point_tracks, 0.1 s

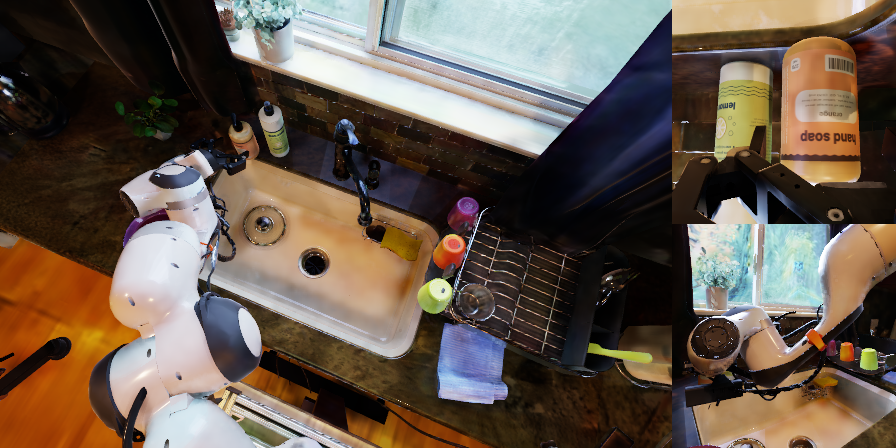R -293 -225 947, 43 -53 73, -87 -47 16, 86. Camera 912, 1 -33 -94
0: (205.8, 162.7, 0.859)
1: (250.5, 154.7, 0.939)
2: (220.7, 138.8, 0.956)

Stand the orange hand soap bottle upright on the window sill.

0: (210.9, 158.7, 0.874)
1: (254.4, 151.0, 0.953)
2: (225.1, 135.5, 0.971)
